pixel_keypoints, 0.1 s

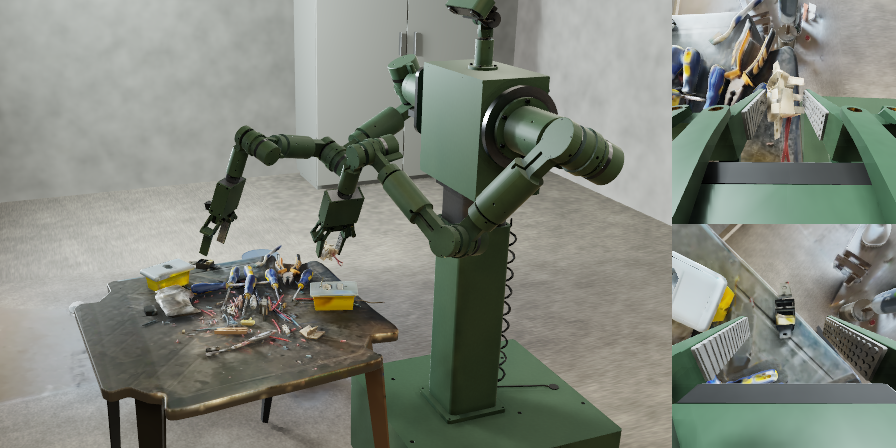R -339 66 2151, -32 84 44, 35 -33 88, 85. L -19 68 2065, -19 66 73, 93 -12 35, 46. Camera 860, 0 -94 -34

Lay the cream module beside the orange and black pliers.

R388481500368545502385527498 L501494500503536499482541501
